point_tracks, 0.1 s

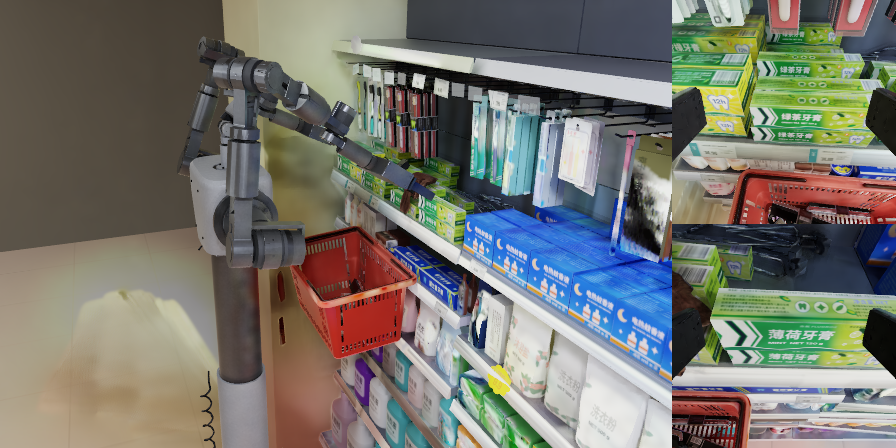R 235 -90 1651, 80 41 44, 37 24 -90, 94. L 31 -268 1965, 82 25 51, 43 32 -85, 94. Camera 597, 0 -94 -34
0: (387.5, 172.2, 1.599)
1: (410.3, 187.8, 1.702)
2: (430.6, 195.8, 1.600)
10: (315.1, 131.3, 1.904)
11: (353.2, 146.8, 1.917)
12: (338.0, 139.9, 2.014)

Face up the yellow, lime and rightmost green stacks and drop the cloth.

0: (371.5, 178.1, 1.652)
1: (396.4, 193.7, 1.751)
2: (415.5, 196.6, 1.646)
10: (315.1, 131.3, 1.904)
11: (353.2, 146.8, 1.917)
12: (338.0, 139.9, 2.013)
